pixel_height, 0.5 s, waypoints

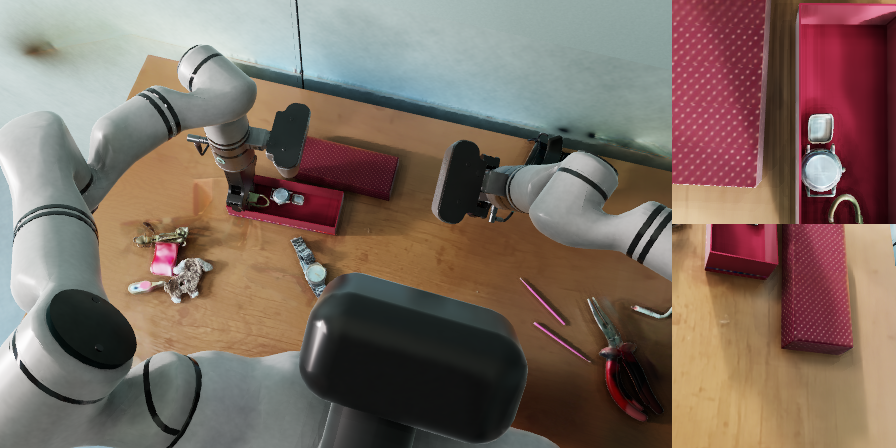R 199 911 421, -14 89 44, 22 -40 89, 23. L -143 983 440, -1 100 0, -21 0 -98, 28. Camera 1010, 0 93 37, 100 0 0

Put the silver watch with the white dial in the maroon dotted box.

R471186099500500500499 L249184079500508500499
